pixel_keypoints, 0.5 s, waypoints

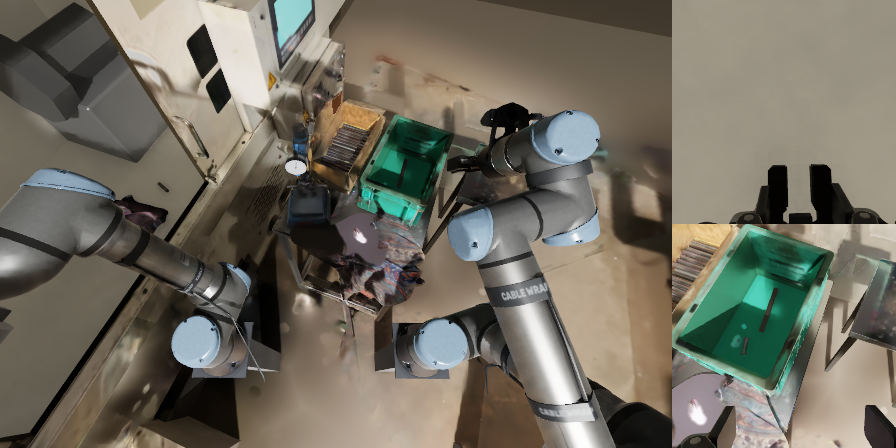R 329 -133 730, 1 -3 100, 100 3 -1, 87. L -900 88 887, 21 62 75, -70 63 -33, 44. Camera 1017, 0 -46 -89

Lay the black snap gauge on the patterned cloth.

R660406500611418500657420500 L240490456263535467272534445
